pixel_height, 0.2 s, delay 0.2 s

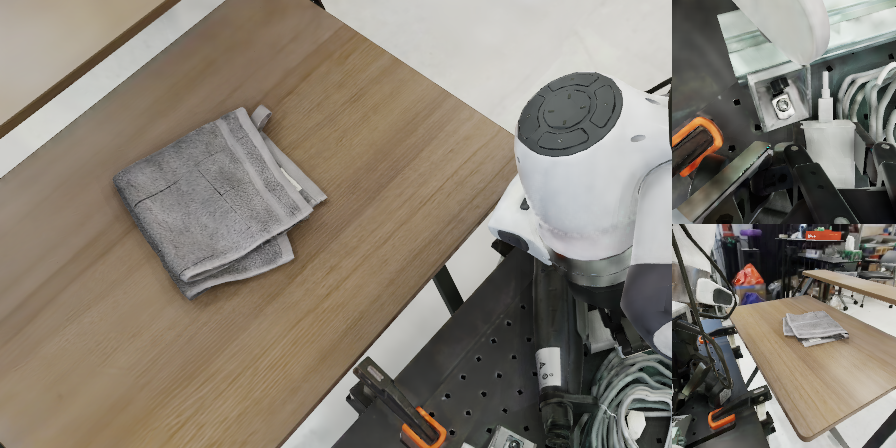R 282 740 290, 38 92 -6, 16 -13 -98, 37. Camera 781, 0 88 48, 100 0 0

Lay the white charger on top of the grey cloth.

R621322043500500500464
